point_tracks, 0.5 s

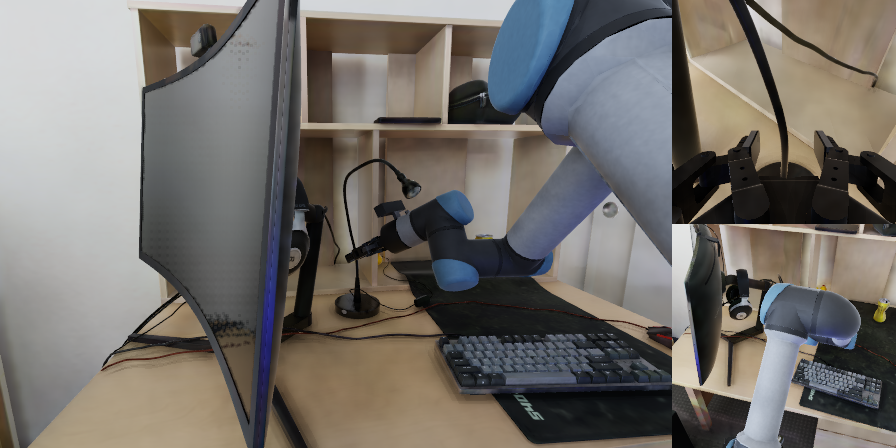R 57 80 837, -66 40 63, 64 -14 76, 49. Camera 375, -1 -98 -18
0: (394.1, 237.6, 0.761)
1: (349.9, 257.7, 0.811)
2: (365.6, 252.2, 0.863)

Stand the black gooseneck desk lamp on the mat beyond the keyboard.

0: (393.3, 238.1, 0.760)
1: (349.1, 258.2, 0.810)
2: (364.9, 252.6, 0.862)
